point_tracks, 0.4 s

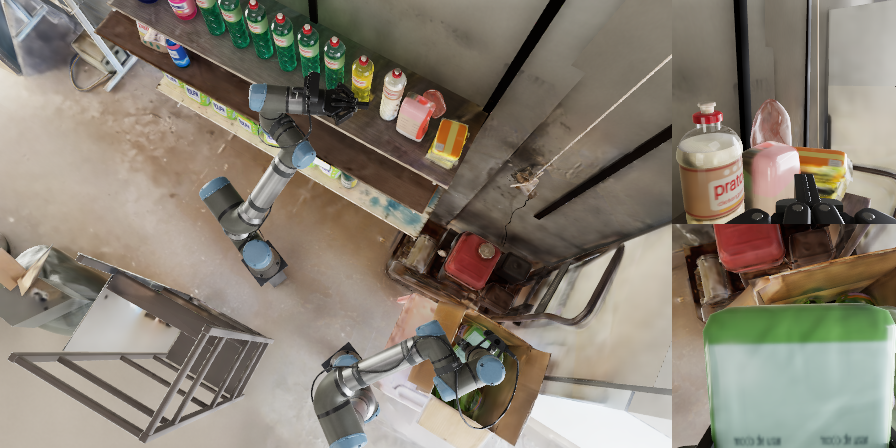R 462 433 1538, 13 9 99, 73 66 -16, 87. L 81 -337 1279, 100 7 4, -6 96 -26, 0. Camera 2099, 0 -26 -96
0: (477.1, 357.4, 1.420)
1: (458.9, 339.3, 1.547)
2: (483.1, 361.3, 1.530)
10: (322.5, 102.3, 1.274)
11: (364.4, 108.9, 1.277)
12: (364.6, 102.6, 1.282)

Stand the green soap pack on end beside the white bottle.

0: (459.2, 331.4, 1.360)
1: (450.2, 308.9, 1.480)
2: (472.2, 327.2, 1.466)
10: (322.6, 102.4, 1.275)
11: (364.5, 108.9, 1.277)
12: (364.7, 102.6, 1.282)
